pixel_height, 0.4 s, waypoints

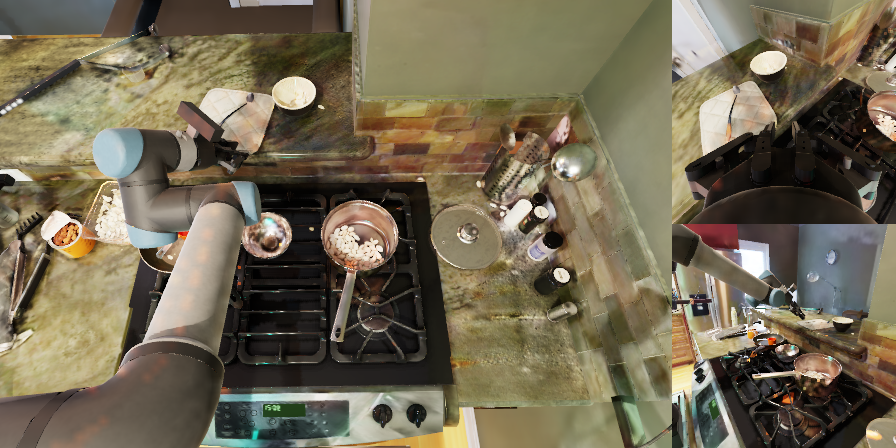R -227 651 520, 40 71 58, 75 11 -65, 28. Camera 915, 0 89 46, 100 0 0

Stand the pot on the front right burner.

R293191256483511531505
